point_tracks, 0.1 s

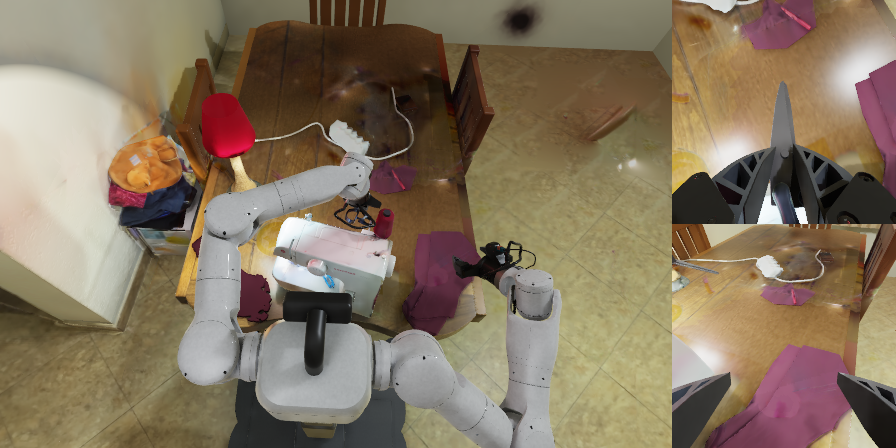R 386 92 1137, -29 -31 90, 94 -26 21, 89. L 74 -60 1228, 13 23 96, 90 39 -22, 24. Camera 1272, 3 -53 -85
0: (496.7, 273.6, 1.029)
1: (452.6, 261.3, 1.126)
2: (485.5, 250.7, 1.149)
10: (356.5, 193.1, 1.112)
11: (366.1, 207.6, 1.223)
12: (353.2, 202.3, 1.232)

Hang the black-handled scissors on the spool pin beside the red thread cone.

10: (356.3, 193.7, 1.114)
11: (362.5, 206.6, 1.228)
12: (356.7, 204.2, 1.232)
